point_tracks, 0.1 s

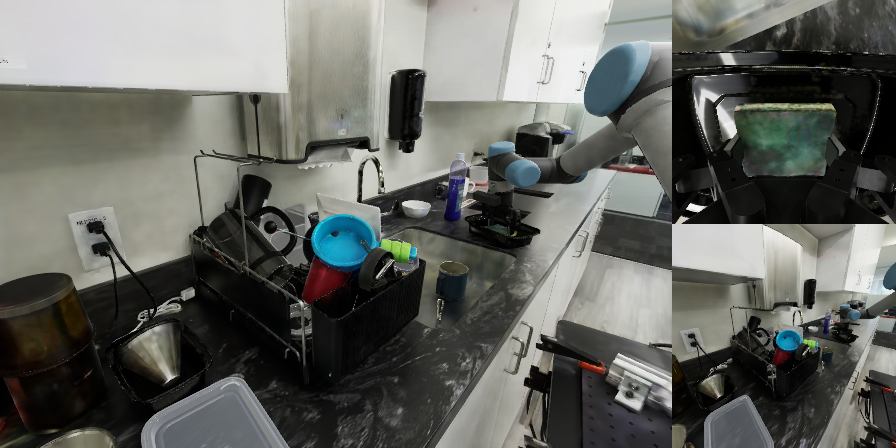R 577 17 1138, 22 87 44, -43 -32 85, 69. Camera 588, 0 -94 -34
0: (500.6, 197.7, 1.086)
1: (511.7, 233.0, 1.100)
2: (489.8, 224.7, 1.176)

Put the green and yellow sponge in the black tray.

0: (499.9, 199.5, 1.086)
1: (509.8, 234.4, 1.105)
2: (490.4, 226.9, 1.172)
